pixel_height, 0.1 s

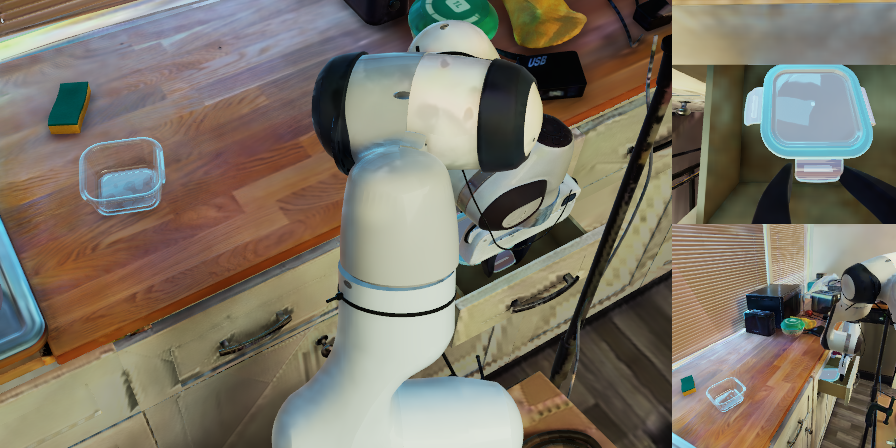R 280 1147 807, -3 100 1, 87 2 50, 49. Camera 1212, 0 79 61, 100 0 0

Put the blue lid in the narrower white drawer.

R508272036499500496494
